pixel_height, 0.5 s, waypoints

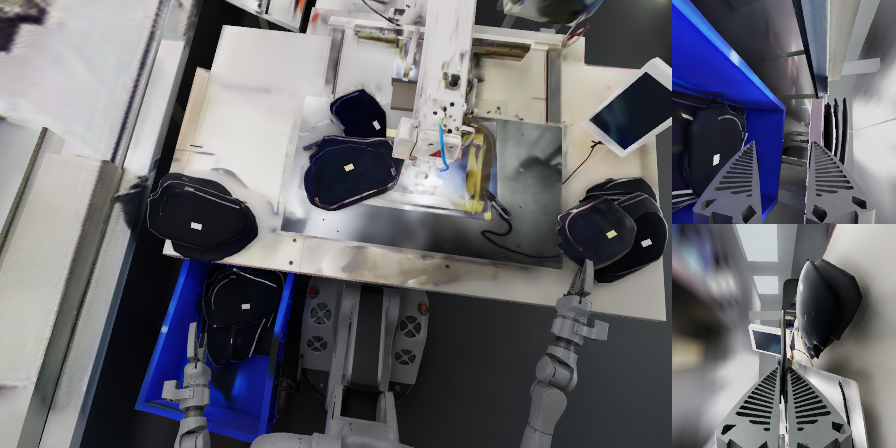R 736 1149 166, 41 4 91, -2 100 -3, 8. L -471 1326 -31, -16 38 91, -6 -93 37, 83. Camera 1719, -1 97 25, 100 1 0

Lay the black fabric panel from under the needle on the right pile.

R619262566499519500492 L198332393500500500502
